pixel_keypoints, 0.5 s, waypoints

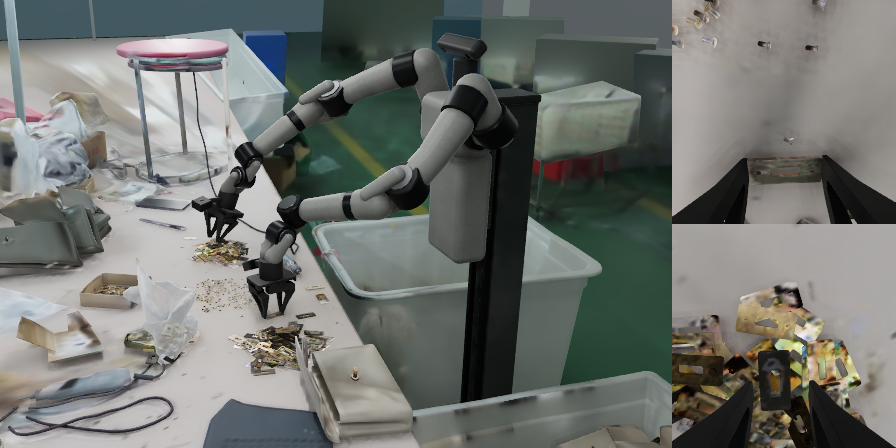R -341 34 2148, -34 92 18, -73 -38 57, 34. L -150 207 1813, 0 94 34, 83 -19 53, 45. Camera 828, 0 -94 -34

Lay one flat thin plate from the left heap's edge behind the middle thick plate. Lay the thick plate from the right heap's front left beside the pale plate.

R393459500387525499373512501 L438551498449616497428626499
